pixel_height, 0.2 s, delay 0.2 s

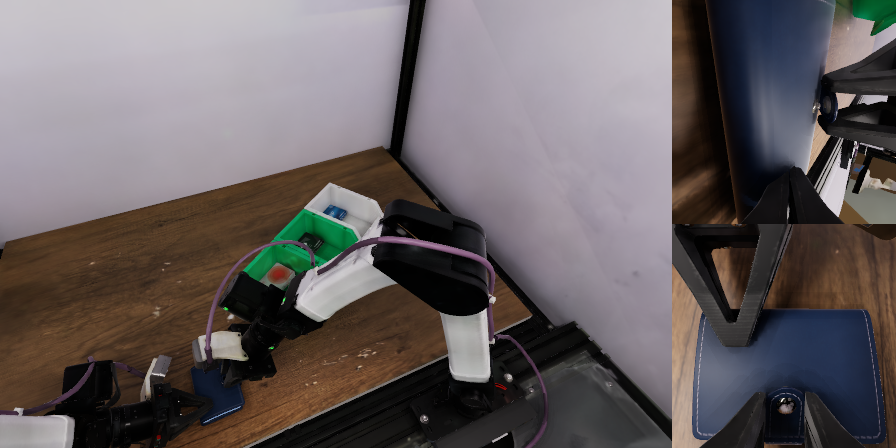R -196 672 263, -60 75 -27, -42 -1 91, 19. L -229 681 215, 80 47 38, 42 -88 21, 0. Camera 707, 0 72 70, 100 0 0

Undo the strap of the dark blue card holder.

R230375038484500536487 L205409019497498503500
